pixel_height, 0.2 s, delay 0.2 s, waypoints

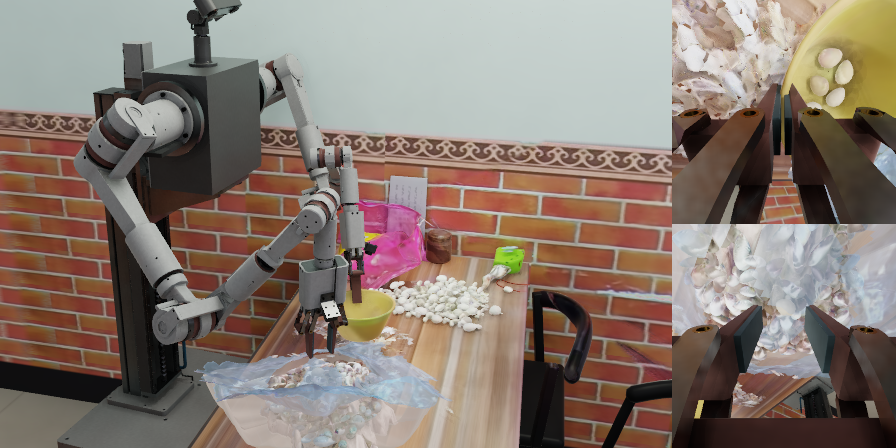R -30 752 1365, -4 99 14, -92 2 -40, 35. L 45 768 1630, 6 93 -36, 18 -37 -91, 2. Camera 904, 0 34 94, 100 0 0

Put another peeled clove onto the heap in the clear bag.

R331319182510549497499 L356296138500500500498
